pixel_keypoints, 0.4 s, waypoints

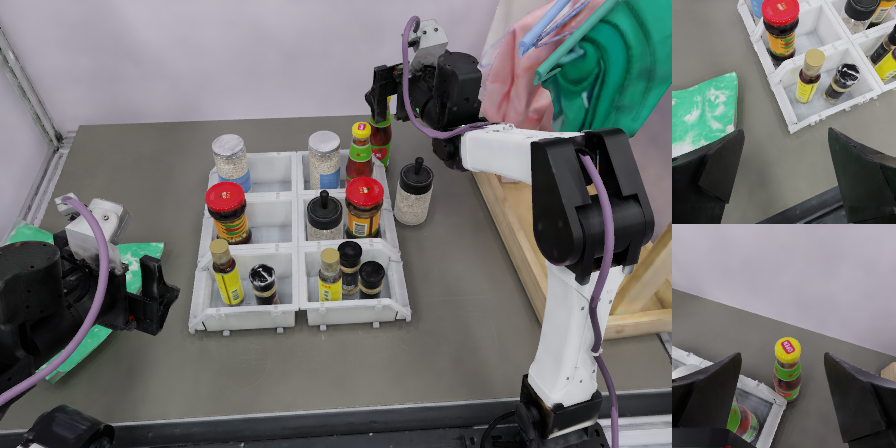R 98 -243 913, -44 -62 66, 90 -33 29, 85. L -255 75 673, 29 -39 87, 95 25 -20, 81. Camera 765, 0 -65 -76

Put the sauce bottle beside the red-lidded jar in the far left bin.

R593346502529311501581287503 L244662500344599499276569501
